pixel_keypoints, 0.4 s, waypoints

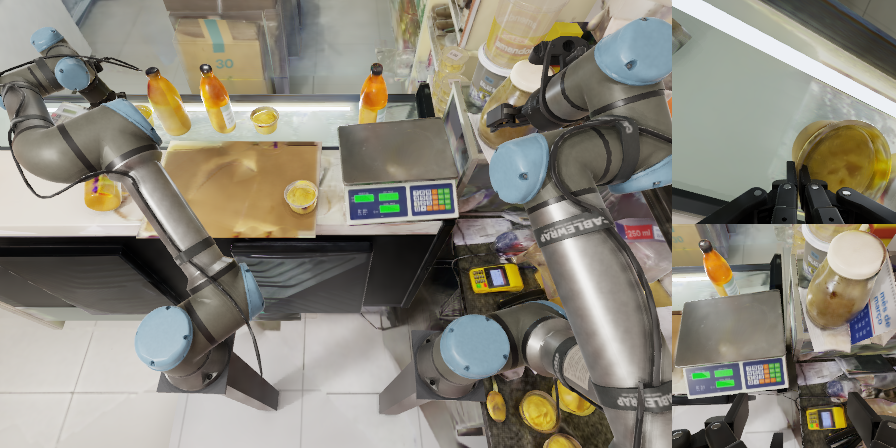R 353 -189 730, 3 1 100, 100 2 -3, 88. L -720 -355 1257, 17 43 89, 89 -45 5, 5. Camera 956, 1 -51 -86

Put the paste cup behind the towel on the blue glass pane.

L263305500295340501284349500
